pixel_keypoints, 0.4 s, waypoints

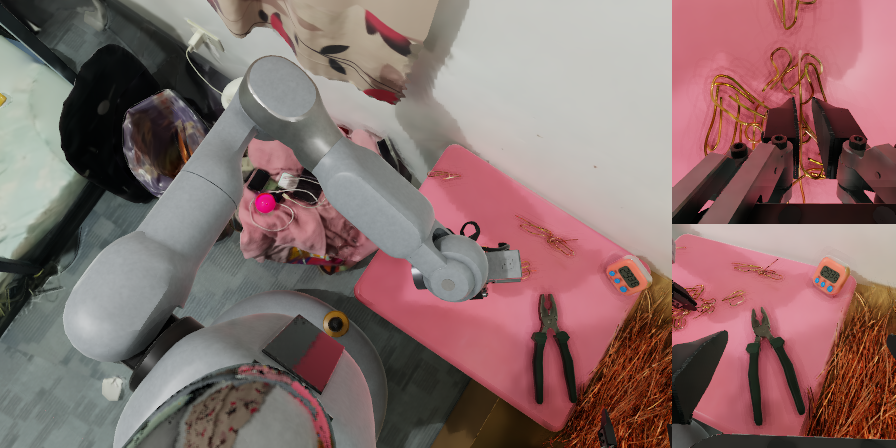R 451 291 769, 17 -68 72, 97 23 -1, 98. L 288 103 1008, 41 14 90, 6 98 -18, 14. Camera 1669, 0 -17 -98

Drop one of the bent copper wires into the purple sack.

L636572506646588506645566505
